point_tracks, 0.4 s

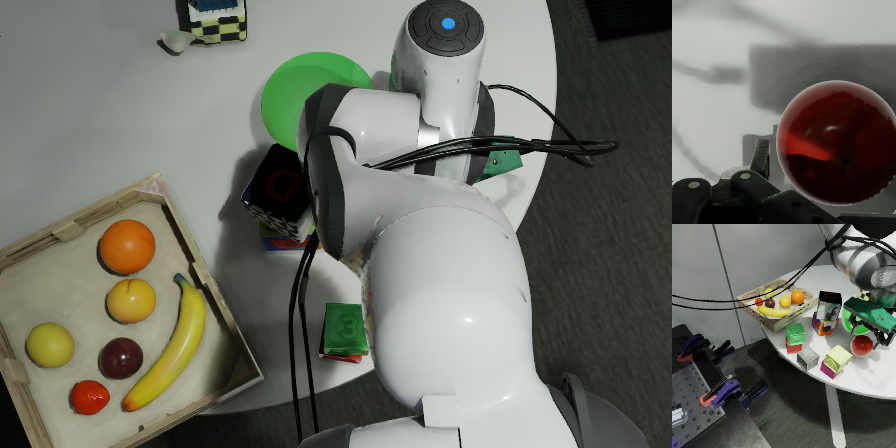R 99 -85 1067, 0 28 96, -95 31 -9, 87. Camera 1070, 0 -27 -96
0: (421.2, 122.9, 0.952)
1: (450.4, 146.9, 1.072)
2: (373.4, 171.7, 1.063)

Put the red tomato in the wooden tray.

0: (417.9, 130.0, 0.991)
1: (446.7, 151.8, 1.111)
2: (372.1, 176.2, 1.101)
